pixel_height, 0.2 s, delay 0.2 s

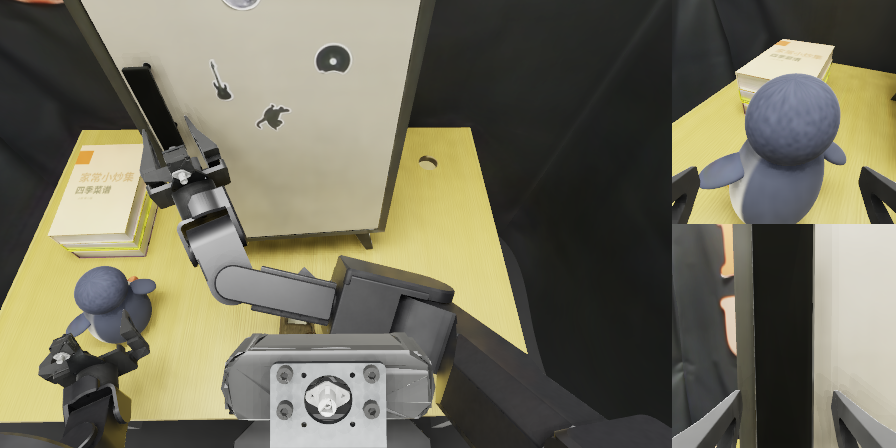R -228 398 391, -43 -34 83, 89 1 46, 54. L -416 689 204, -42 23 88, 90 0 43, 98. Camera 886, 1 85 52, 100 -1 0

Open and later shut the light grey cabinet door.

R168130490501500500501 L097329197500500500502
